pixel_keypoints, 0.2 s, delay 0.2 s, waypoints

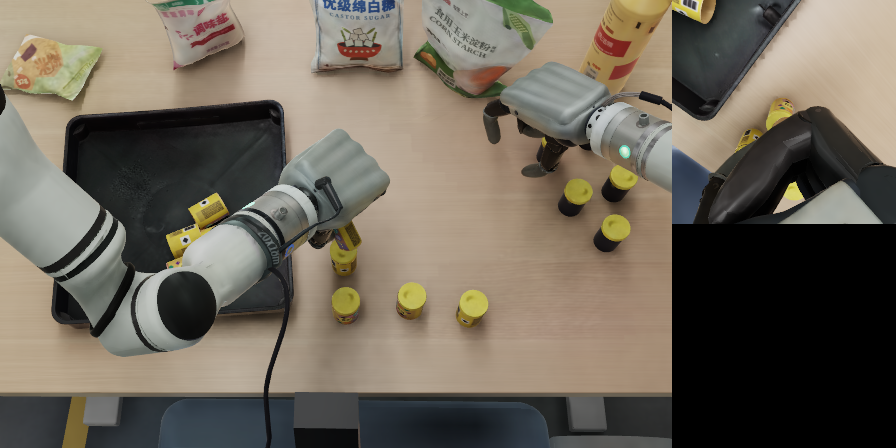R 208 -83 897, -34 57 75, -64 -73 26, 44, tips -21 90 126, -35 126 145, -32 75 86, -48 77 74, -62 75 62. L 5 -2 832, 5 46 89, 72 -63 29, 26, tips 2 95 119, 20 121 143, 21 76 82, 37 80 72, 54 79 61. Camera 867, -3 -39 -92

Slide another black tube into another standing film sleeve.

R763275503718412504681344508t500501499i500499500 L547436499556490502523514510r500500500
